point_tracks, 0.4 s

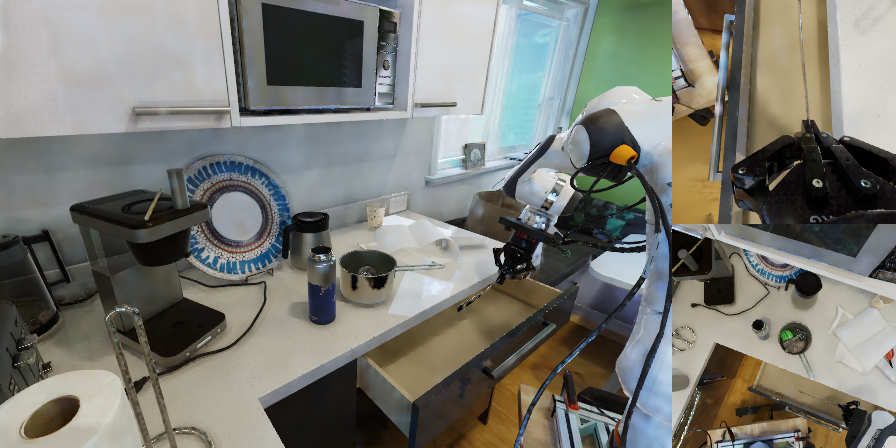R 500 170 984, -45 88 12, -58 -40 71, 3. Camera 551, 0 -93 -36
0: (521.7, 245.5, 0.969)
1: (504.5, 282.1, 0.975)
2: (497.3, 278.1, 0.992)

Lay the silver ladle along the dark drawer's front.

0: (521.1, 267.0, 1.008)
1: (504.7, 302.0, 1.015)
2: (498.6, 298.5, 1.029)
